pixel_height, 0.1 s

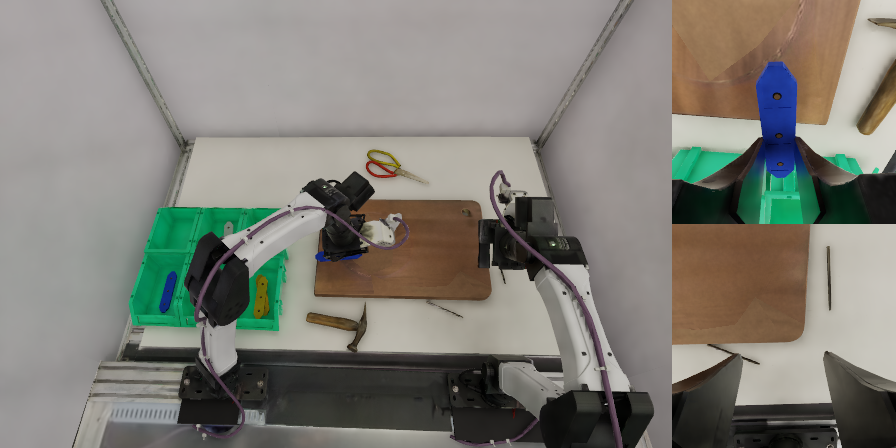R 331 799 393, 3 83 55, 100 0 -4, 70. L -23 853 437, 23 97 4, 5 3 -100, 25. Camera 975, -3 85 52, 100 3 0

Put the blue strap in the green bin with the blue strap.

R497257175500500500501 L319249145504479498475
